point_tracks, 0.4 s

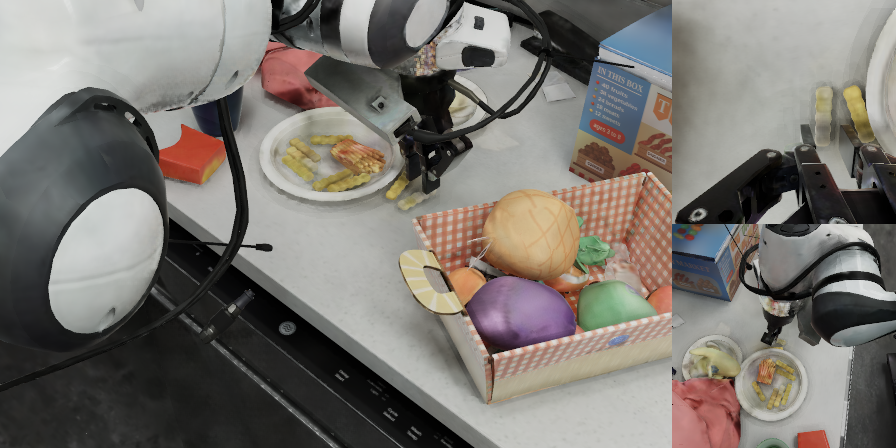R 99 -56 941, 10 68 72, -60 -54 60, 24. Camera 632, 0 -74 -67
0: (419.5, 90.7, 0.855)
1: (435.5, 184.9, 0.928)
2: (410.4, 165.6, 0.954)

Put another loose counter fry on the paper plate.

0: (422.2, 102.5, 0.868)
1: (438.2, 192.4, 0.944)
2: (412.7, 173.2, 0.969)
